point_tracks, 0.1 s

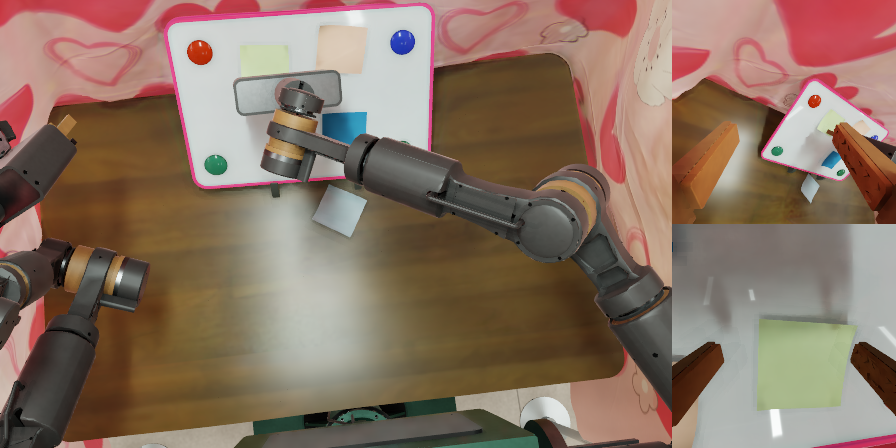R -89 -213 996, -18 -26 95, -98 13 -15, 72. L -351 -109 791, 11 -63 77, 82 -38 -43, 53. Camera 1132, 0 -17 -98
0: (286.7, 91.6, 0.883)
1: (307.7, 83.8, 1.003)
2: (248.8, 89.7, 0.990)
10: (1.0, 193.0, 0.698)
11: (70.0, 122.2, 0.775)
12: (33.0, 148.4, 0.807)

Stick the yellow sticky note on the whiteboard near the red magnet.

0: (278.1, 110.4, 0.903)
1: (305.4, 94.0, 1.018)
2: (247.3, 99.5, 1.012)
10: (1.1, 192.9, 0.698)
11: (69.9, 122.3, 0.776)
12: (33.3, 148.3, 0.807)
